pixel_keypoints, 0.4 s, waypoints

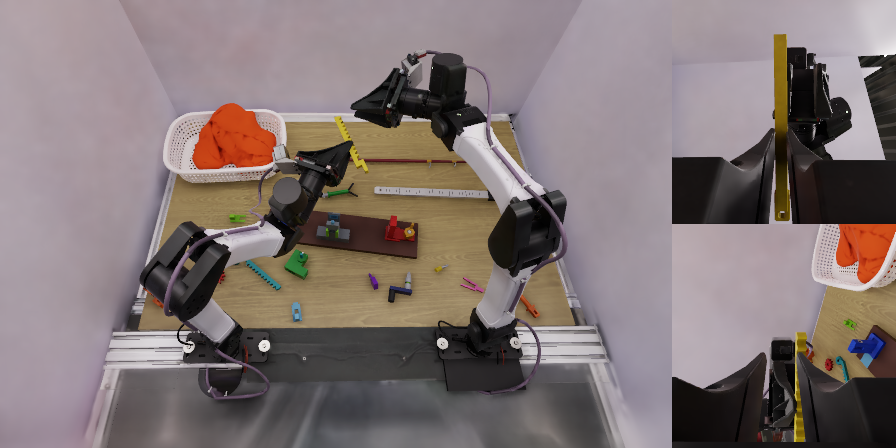R 52 -257 819, -89 -28 36, 28 28 92, 26. L 22 -173 822, 41 -89 22, -21 -33 -92, 10. Camera 938, 1 -49 -87

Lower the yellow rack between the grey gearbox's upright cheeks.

R575342500521320504525335497 L490449489510371486512378476
